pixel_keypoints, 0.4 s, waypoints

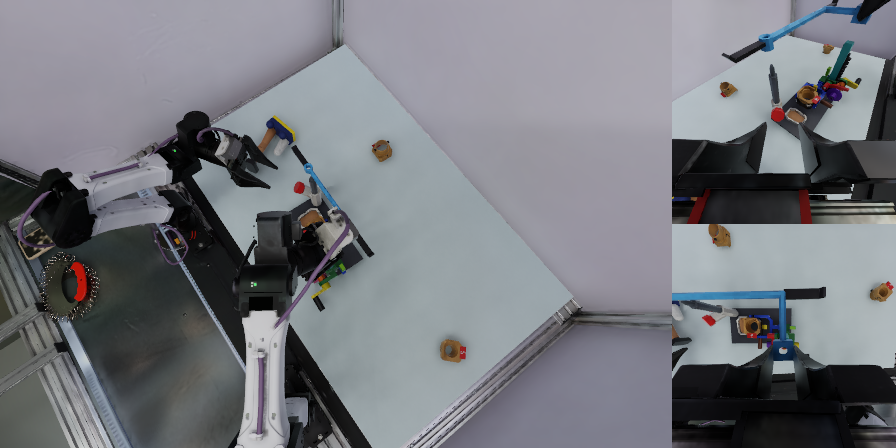R -24 65 702, 58 -17 80, 55 80 -23, 29. L -174 -128 842, 95 32 3, -30 92 -23, 50. Camera 955, 0 -26 -97

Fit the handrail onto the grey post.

R451577539485542528493562533 L390405501428447501438408504
